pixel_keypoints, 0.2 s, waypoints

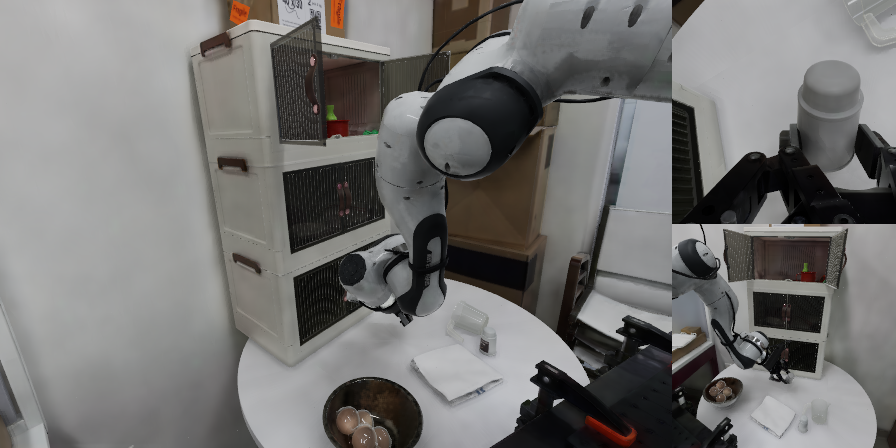R 191 247 921, 46 44 77, 44 64 -63, 43. Camera 612, -5 -96 -29

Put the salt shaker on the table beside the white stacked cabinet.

R558623517566625510572631540
